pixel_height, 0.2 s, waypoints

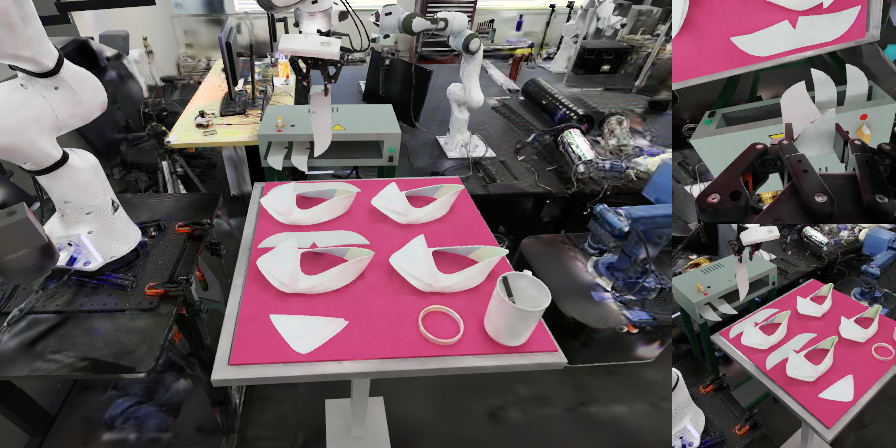R -50 337 986, 0 97 25, -98 -4 18, 41. Camera 632, 0 63 78, 100 0 0

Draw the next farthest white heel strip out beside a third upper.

R318089297500500500460
